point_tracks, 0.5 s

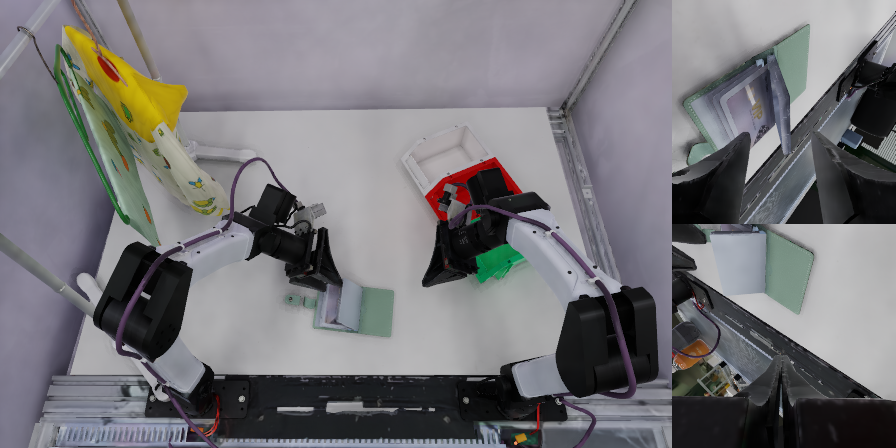R 178 105 903, -61 39 69, 79 29 54, 0. L -13 119 960, 77 36 52, 62 -26 -74, 49. Camera 972, -3 -48 -88
0: (478.9, 257.1, 0.820)
1: (424.3, 277.3, 0.897)
2: (431.4, 279.6, 0.908)
10: (280.9, 262.9, 0.898)
11: (340.2, 278.7, 0.934)
12: (319.7, 284.4, 0.986)

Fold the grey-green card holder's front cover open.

0: (478.8, 257.0, 0.820)
1: (424.3, 277.3, 0.897)
2: (431.4, 279.6, 0.908)
10: (277.8, 266.3, 0.904)
11: (337.0, 283.5, 0.937)
12: (316.6, 289.9, 0.989)
